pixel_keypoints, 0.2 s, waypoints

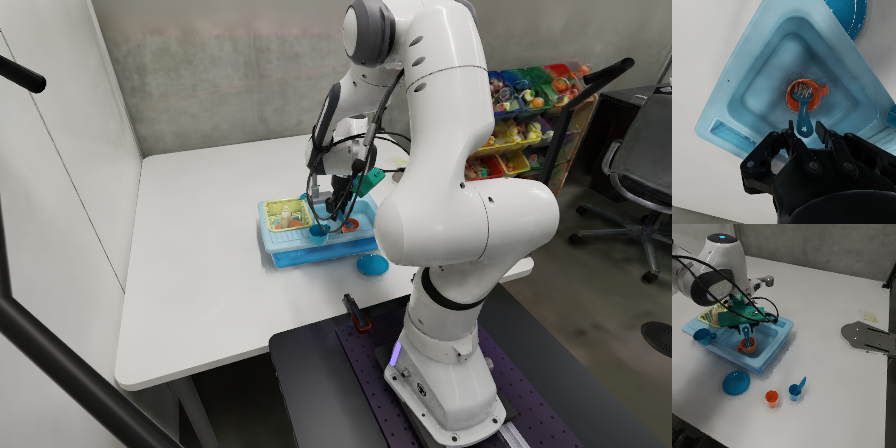R 6 -31 1211, -12 76 64, -56 49 -67, 44. Camera 796, 0 -80 -59

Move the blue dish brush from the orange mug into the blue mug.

R507440500507480497497492503
